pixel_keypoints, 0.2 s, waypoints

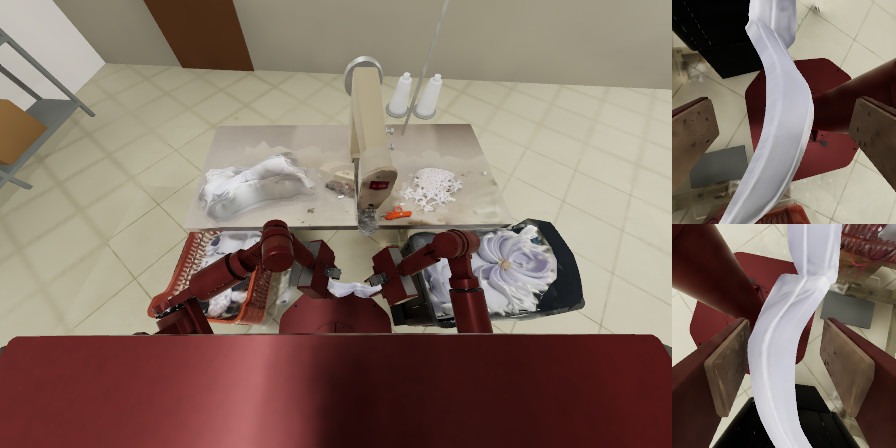R 110 197 666, -46 54 71, -25 -84 48, 38. L -4 185 662, 46 59 66, -17 79 -59, 74. Base. Head 0 63. Camera 703, 0 -45 -89

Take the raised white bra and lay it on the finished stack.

R560570488535597503533588476 L478564500496612501501569501 B500500500 E500500
